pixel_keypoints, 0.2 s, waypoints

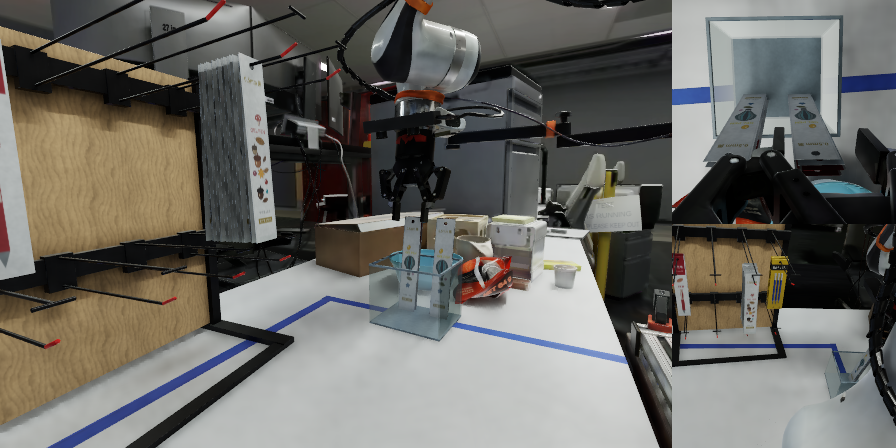R 144 -14 663, -8 100 -1, -79 -5 61, 53. Camera 267, -2 -99 -13

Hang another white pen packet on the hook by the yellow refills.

R580402498595494496557492499
